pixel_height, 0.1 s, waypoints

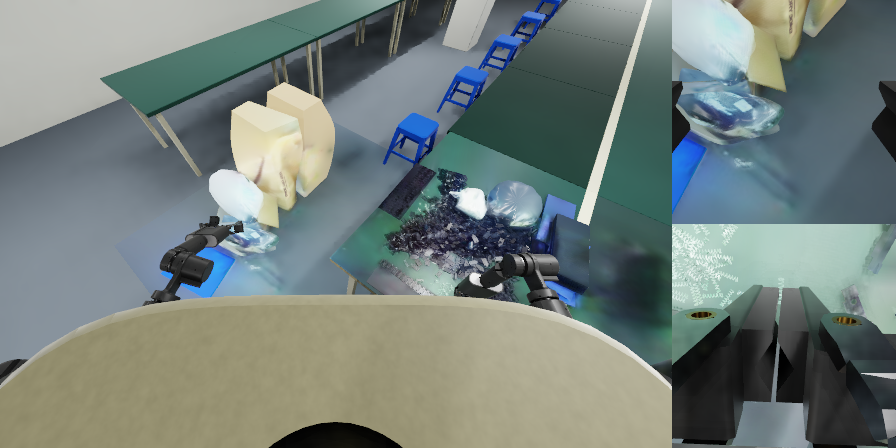R 480 894 234, 6 100 1, 92 -6 -38, 1. L -417 749 487, -3 66 75, 100 3 1, 78. Base. Camera 935, 0 84 54, 100 0 0

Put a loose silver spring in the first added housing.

R449310033493533512499 L229223186
